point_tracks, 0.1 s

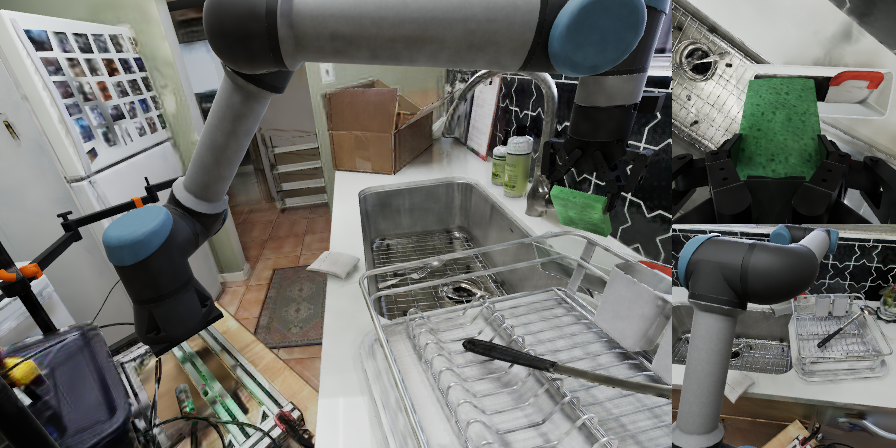R 407 -41 548, 12 88 46, 56 33 -76, 65. Camera 435, -14 -89 -44
0: (599.3, 126.3, 0.492)
1: (553.8, 193.1, 0.580)
2: (611.2, 207.0, 0.516)

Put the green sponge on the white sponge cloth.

0: (566.1, 89.6, 0.473)
1: (528.6, 163.3, 0.555)
2: (558.0, 170.1, 0.527)
